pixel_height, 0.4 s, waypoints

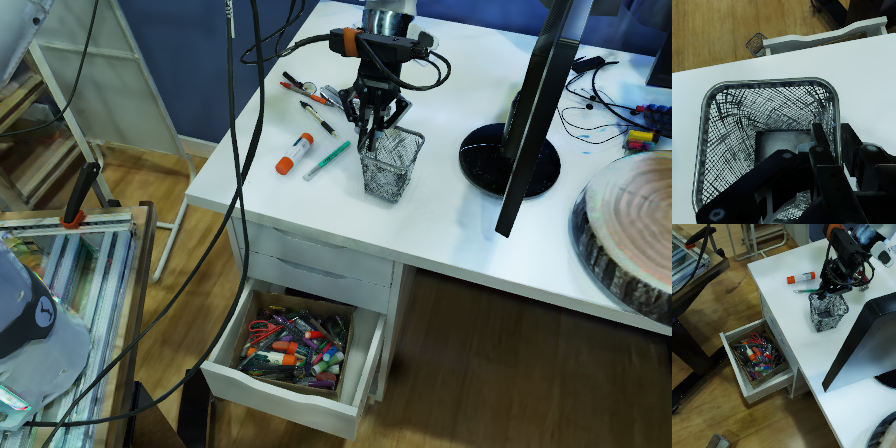R 55 650 711, -15 81 -57, -90 13 43, 16. Camera 748, 0 78 63, 100 0 0

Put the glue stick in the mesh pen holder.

R366141096501500498512
